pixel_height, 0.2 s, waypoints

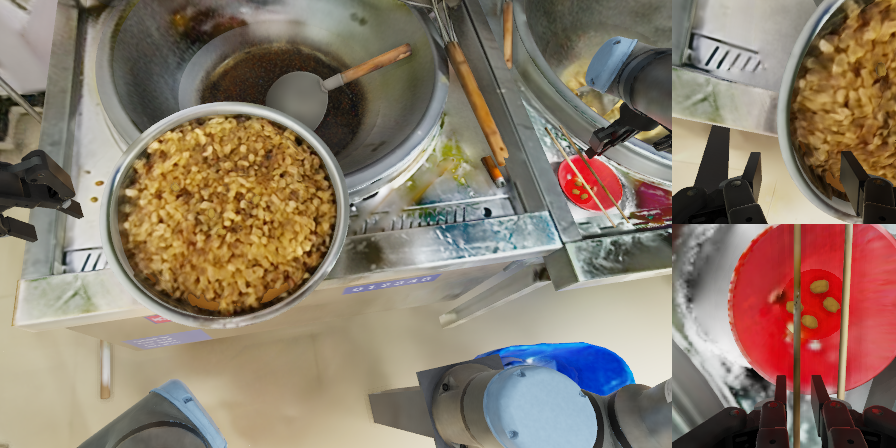R 628 671 493, -1 100 -1, -93 -1 -37, 18. L -294 465 196, 21 97 11, 87 -24 44, 54. Camera 755, 9 91 40, 100 -10 0

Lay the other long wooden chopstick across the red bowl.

R600147096500500500499 L052221289500500500501
